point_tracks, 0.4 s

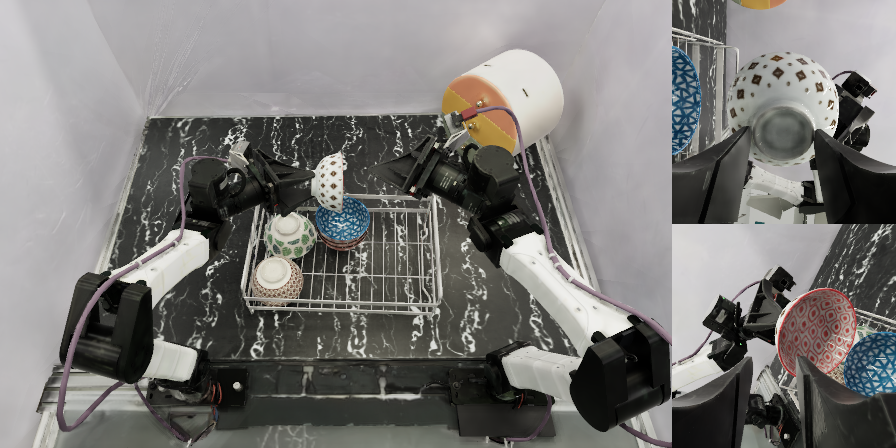R 79 -97 795, -80 -50 34, 37 4 93, 36. L -57 -80 875, 83 -42 36, 4 -61 -80, 50. Camera 960, -2 -52 -85
0: (440.4, 201.5, 0.754)
1: (376.3, 166.4, 0.769)
2: (385.1, 171.3, 0.821)
10: (250.9, 207.8, 0.832)
11: (306.3, 170.2, 0.847)
12: (306.7, 194.5, 0.903)

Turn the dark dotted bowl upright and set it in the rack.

0: (431.0, 201.7, 0.752)
1: (365.6, 168.2, 0.762)
2: (374.3, 172.2, 0.815)
10: (246.9, 204.8, 0.821)
11: (302.7, 167.3, 0.831)
12: (304.8, 186.0, 0.878)
